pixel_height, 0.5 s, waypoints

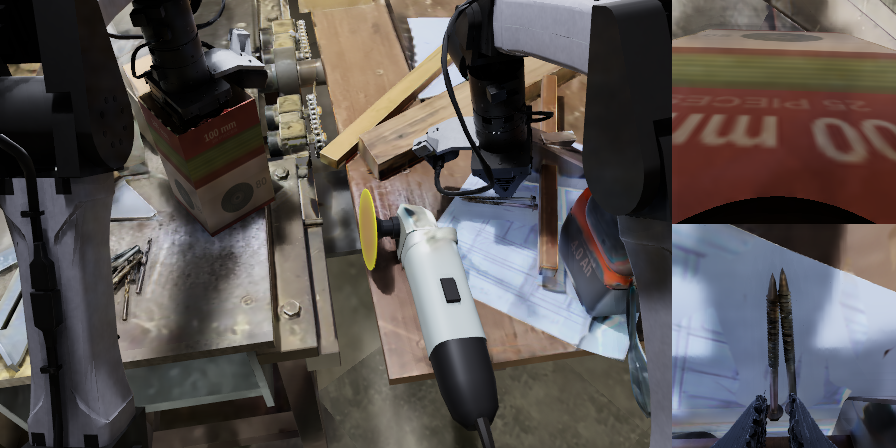R 190 529 497, 23 97 1, 21 -6 98, 14. L -199 463 539, 0 100 -3, 64 -2 -77, 22. Camera 567, -4 77 64, 100 6 0

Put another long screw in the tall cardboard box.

R504206009492500499499 L202137105501500499501
